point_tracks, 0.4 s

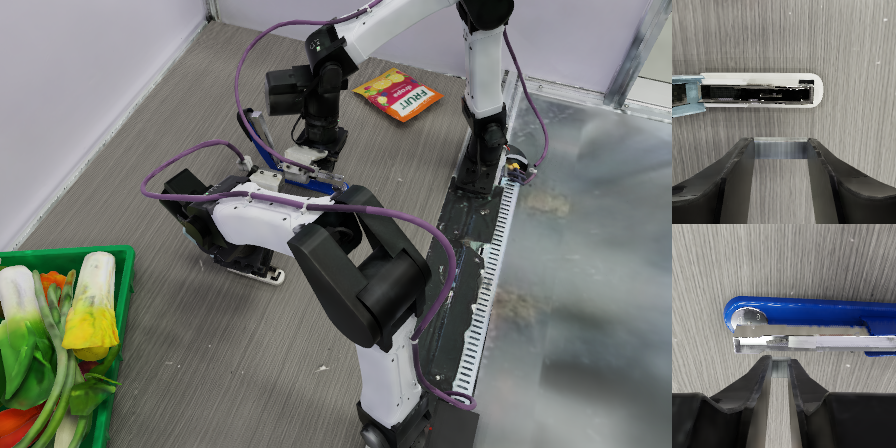R -19 -109 1090, -4 75 66, -95 -23 20, 11. L -133 59 939, 18 7 98, 95 26 -19, 33. Camera 868, 0 -60 -80
0: (328.4, 111.2, 1.010)
1: (334.0, 168.5, 1.086)
2: (318.3, 165.0, 1.093)
10: (227.7, 259.9, 0.821)
11: (269.6, 264.7, 0.933)
12: (239.8, 255.9, 0.944)

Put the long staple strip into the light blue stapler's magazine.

0: (329.1, 115.0, 1.012)
1: (333.7, 171.9, 1.088)
2: (320.9, 169.1, 1.093)
10: (227.8, 260.0, 0.821)
11: (268.6, 264.5, 0.934)
12: (241.1, 256.4, 0.943)
